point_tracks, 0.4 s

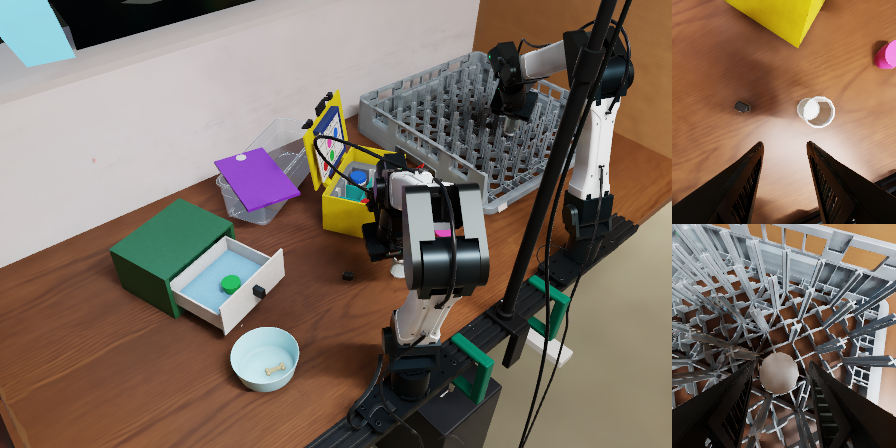R 468 -288 1511, 33 19 92, 86 34 -38, 53. L 101 63 1135, -4 51 86, 98 -15 13, 43. Camera 881, 0 -75 -66
0: (513.0, 95.4, 1.400)
1: (501.8, 109.9, 1.525)
2: (529.1, 117.3, 1.497)
10: (395.1, 225.5, 1.031)
11: (402.8, 253.9, 1.139)
12: (371.9, 258.9, 1.131)

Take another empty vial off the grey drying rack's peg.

0: (512.5, 97.5, 1.401)
1: (500.4, 112.4, 1.526)
2: (527.6, 119.4, 1.500)
10: (343.8, 236.2, 0.984)
11: (348.3, 265.6, 1.093)
12: (328.6, 287.2, 1.059)
